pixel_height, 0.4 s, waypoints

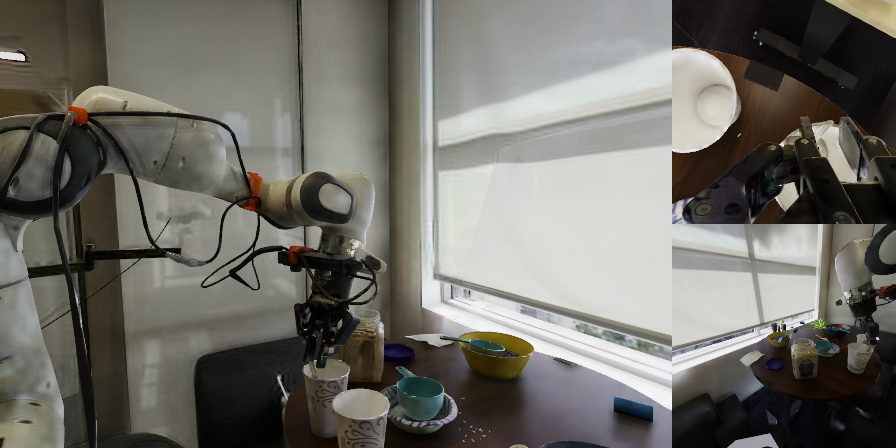R -39 276 647, -23 92 -30, -81 -1 58, 26. Camera 424, 0 6 100, 100 1 0

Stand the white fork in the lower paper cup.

R340339182505515487519
